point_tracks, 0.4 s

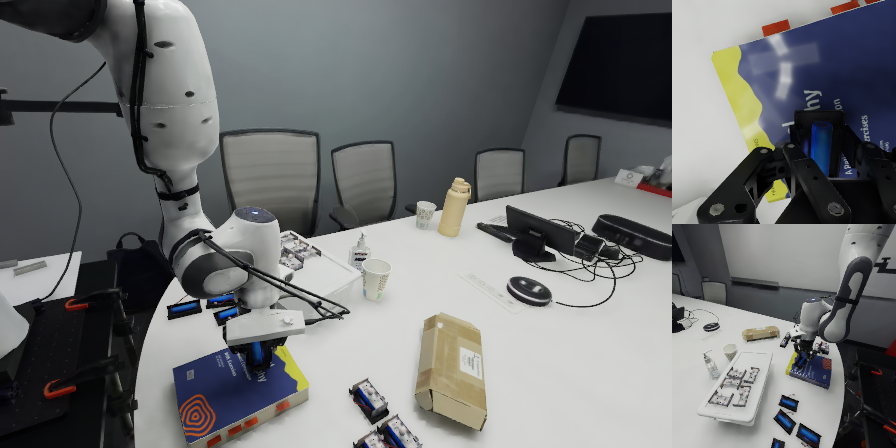R -168 289 709, -8 89 44, -95 6 -31, 43. Camera 664, 8 -89 -45
0: (257.4, 314.5, 0.656)
1: (273.3, 354.3, 0.719)
2: (243.7, 359.7, 0.700)

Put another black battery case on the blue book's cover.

0: (257.7, 320.7, 0.658)
1: (264.1, 361.5, 0.715)
2: (253.7, 363.7, 0.707)
